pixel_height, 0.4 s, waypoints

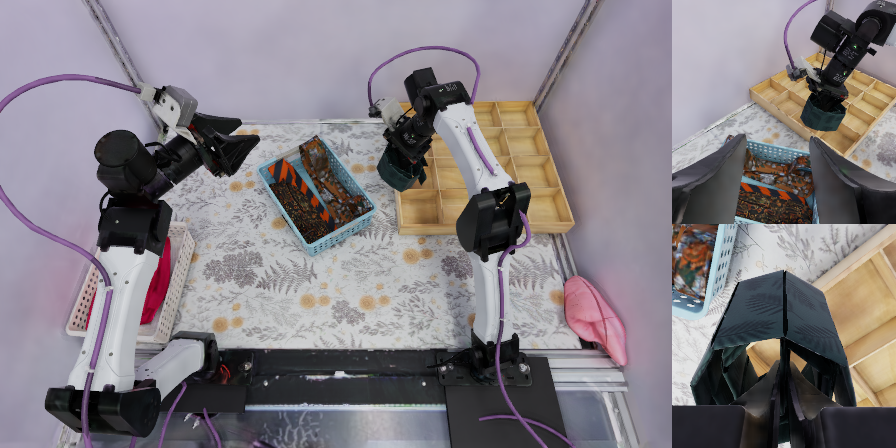R 147 782 618, -35 91 23, 62 4 79, 4. L -168 509 477, 71 -8 70, 70 -1 -71, 47. Camera 960, -2 87 50, 100 2 0

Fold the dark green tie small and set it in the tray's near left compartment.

R418178142482515478496 L243130451500500500499
